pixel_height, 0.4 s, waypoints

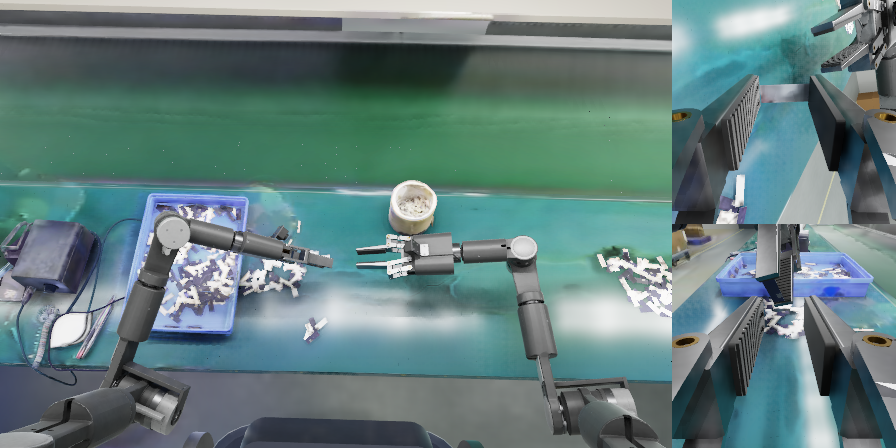R 67 1076 465, -98 21 2, 2 -1 100, 25. L -22 1086 459, 88 47 -3, 44 -83 -34, 32. Camera 1193, 1 89 45, 100 -1 0

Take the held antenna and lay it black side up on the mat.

R356257126500501511499 L328258122484493483468
